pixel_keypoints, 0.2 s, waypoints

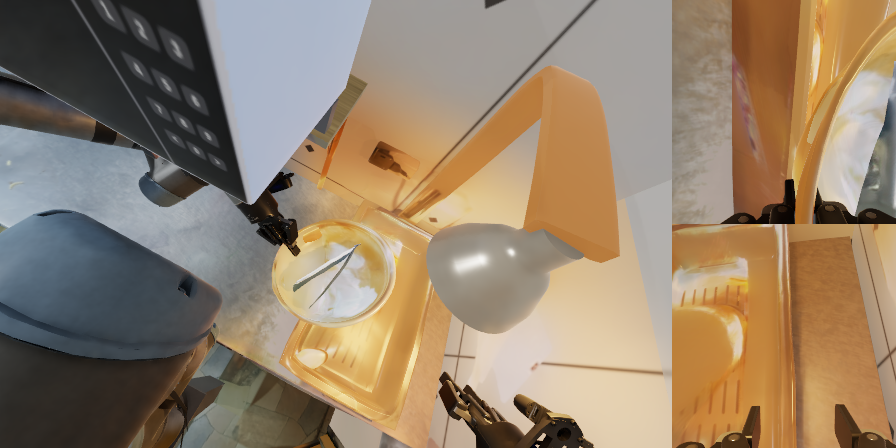R 237 318 478, -6 -9 99, 84 54 10, 54. L -105 65 599, 48 77 43, 75 -11 -66, 11. Camera 772, 27 -49 -83

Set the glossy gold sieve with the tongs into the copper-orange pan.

R664830500604726499635754500 L469509464503561470497562461
